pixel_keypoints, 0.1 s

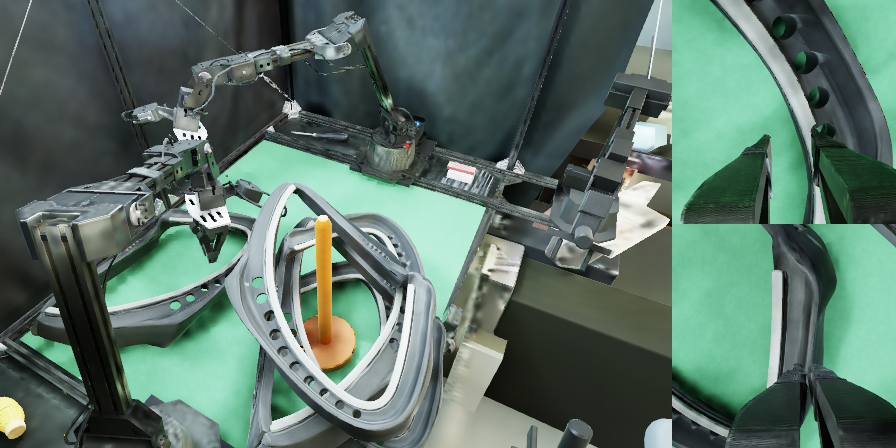R -326 -107 928, -32 85 41, -28 -50 82, 0. L -255 63 848, 0 86 51, 54 43 -72, 20. Camera 723, 1 -73 -68

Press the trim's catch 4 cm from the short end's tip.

R354368487349448496350439502 L383453529392534535390527519
